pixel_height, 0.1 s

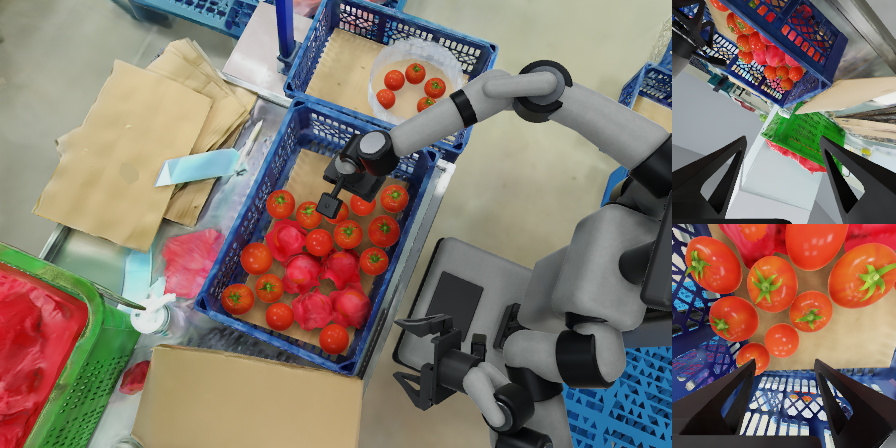R 45 1113 364, 16 98 -12, -83 20 51, 72. L 104 897 21, -72 63 30, -1 43 -90, 89. Camera 1448, 0 97 25, 100 0 0

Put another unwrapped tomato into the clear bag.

R360196312500498500501
